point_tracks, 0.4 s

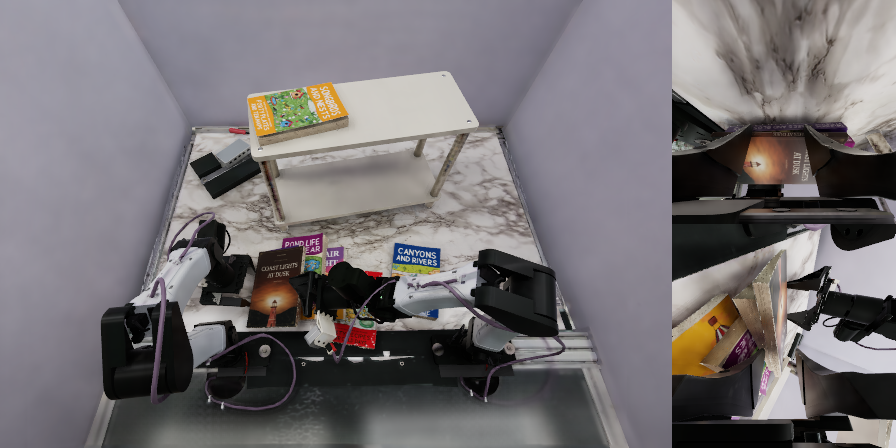R -88 156 784, -87 20 46, -50 -43 -75, 50. L -238 173 851, 6 48 87, 5 -88 48, 79. Camera 851, 0 -49 -87
0: (343.0, 281.4, 0.729)
1: (308.7, 290.8, 0.811)
2: (292.1, 282.9, 0.758)
10: (232.0, 272.8, 0.746)
11: (250.9, 270.7, 0.875)
12: (244.1, 306.7, 0.827)

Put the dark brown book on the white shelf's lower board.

0: (336.2, 278.6, 0.715)
1: (299.2, 287.4, 0.788)
2: (288.0, 282.0, 0.754)
10: (233.5, 273.4, 0.744)
11: (253.4, 271.9, 0.873)
12: (246.6, 308.1, 0.823)
